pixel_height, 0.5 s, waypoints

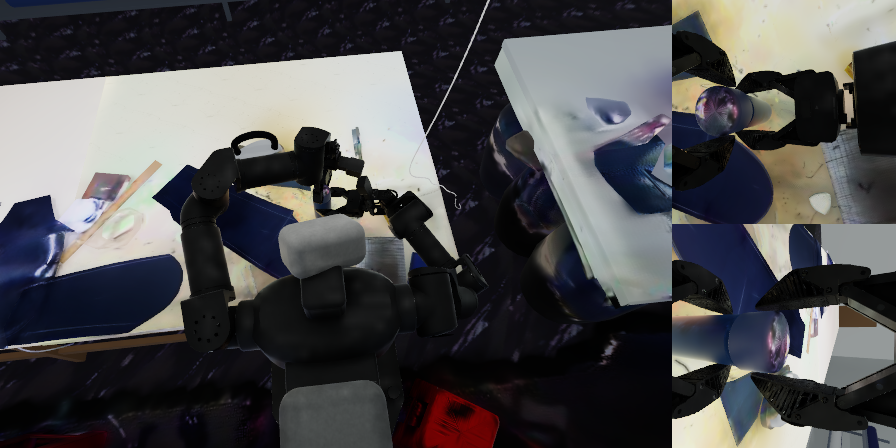R -78 1118 660, -92 32 22, 23 0 97, 59. L -61 1057 658, 0 100 -1, -29 -1 -96, 61. Camera 1210, -2 89 46, 100 2 0

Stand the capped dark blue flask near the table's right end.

R320203091500499501480 L323193152501564500497
